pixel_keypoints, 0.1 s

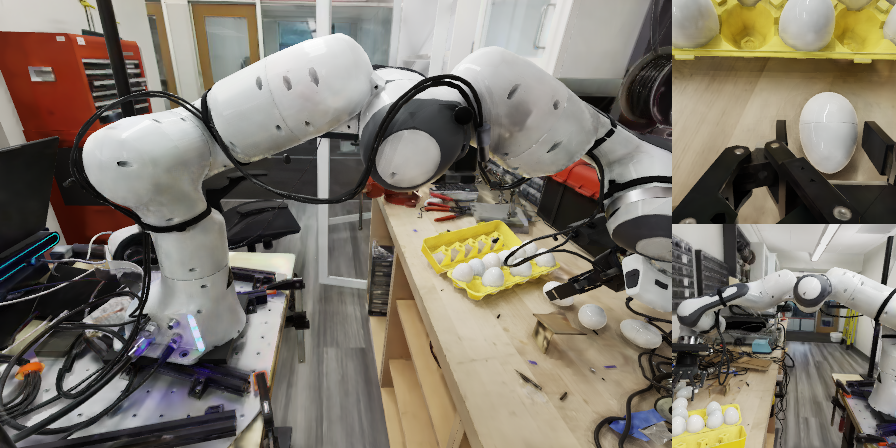R 491 145 707, -18 47 86, 92 -23 32, 59. Camera 467, 2 -90 -44

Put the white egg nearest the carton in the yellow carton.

R775577506713613506736598503
